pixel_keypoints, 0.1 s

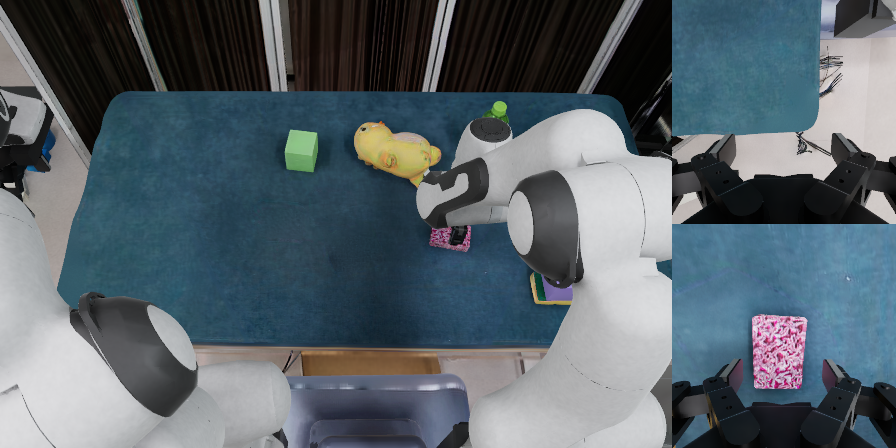R 261 3 1256, 0 50 86, -16 85 -50, 71. L -479 -52 910, 2 51 86, -2 86 -51, 85. Camera 1151, 0 -50 -87

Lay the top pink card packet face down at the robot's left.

R627458504618474505616531502 L162381500
